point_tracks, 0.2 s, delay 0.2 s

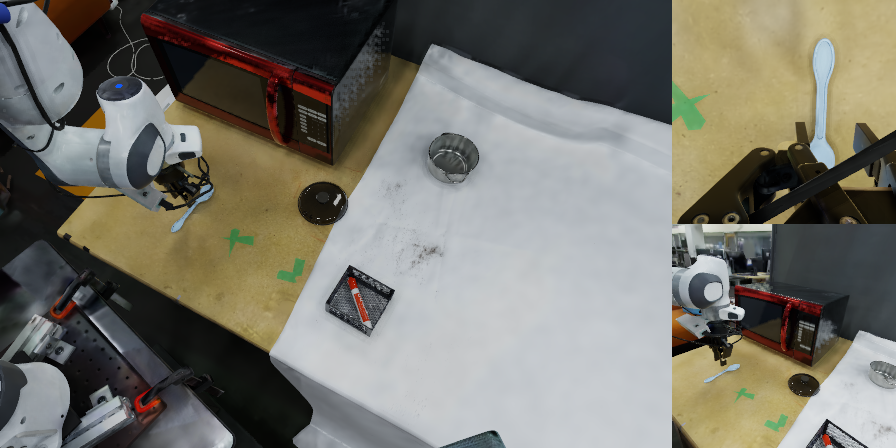R -351 -60 1011, -2 46 89, -85 -48 23, 39. Camera 943, 0 -45 -89
0: (166.1, 167.9, 0.904)
1: (193.1, 203.7, 1.004)
2: (173.3, 191.8, 1.018)

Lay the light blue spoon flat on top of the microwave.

0: (167.5, 166.5, 0.905)
1: (195.3, 202.1, 1.005)
2: (175.3, 190.1, 1.019)
